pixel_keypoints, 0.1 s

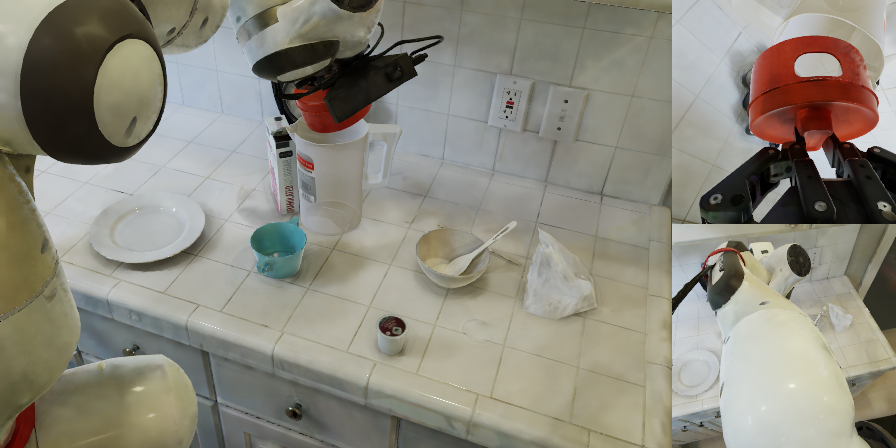R -17 -242 1054, -10 8 99, -84 52 -13, 23. Camera 771, 0 -78 -62

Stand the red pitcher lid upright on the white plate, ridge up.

R491233483490267483479276486
